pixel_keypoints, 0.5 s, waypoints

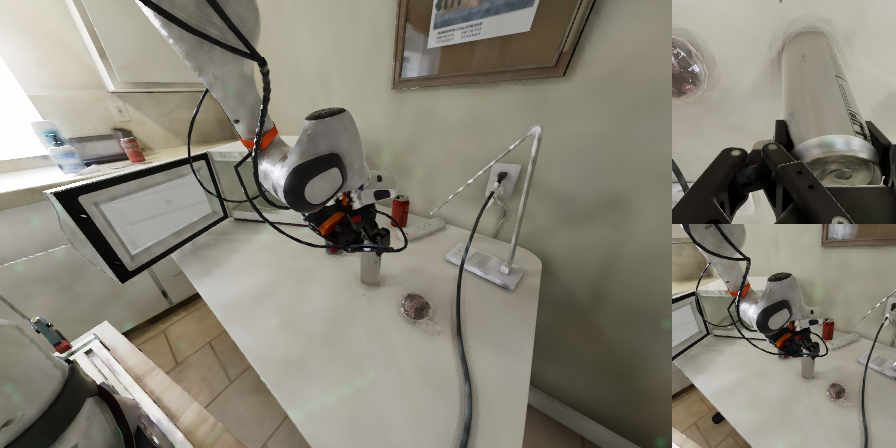R 94 60 561, 32 69 64, -59 -39 71, 57. Camera 456, -5 -86 -50

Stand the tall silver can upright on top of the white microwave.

R524463457546526467527509460
